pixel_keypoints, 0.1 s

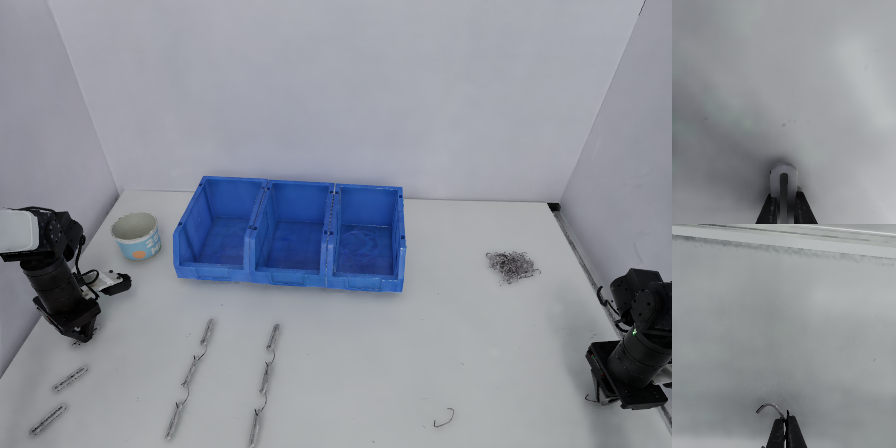R 435 283 731, 1 74 68, 8 67 -74, 3. L -462 200 823, -2 77 64, 80 39 -45, 12. Camera 706, 2 -76 -65

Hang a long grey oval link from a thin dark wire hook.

R761645488728677510736691520 L224594495253667497245656494
